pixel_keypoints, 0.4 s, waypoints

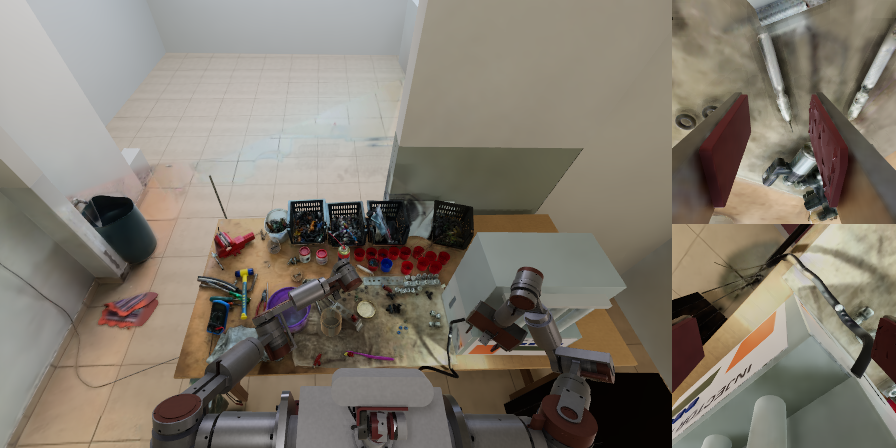R 493 390 1078, -2 63 78, -74 -53 41, 84. L -30 314 1405, -17 55 82, -82 38 -42, 29. Camera 1323, 1 -64 -77

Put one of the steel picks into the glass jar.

R658651500 L501598507494616508500611504
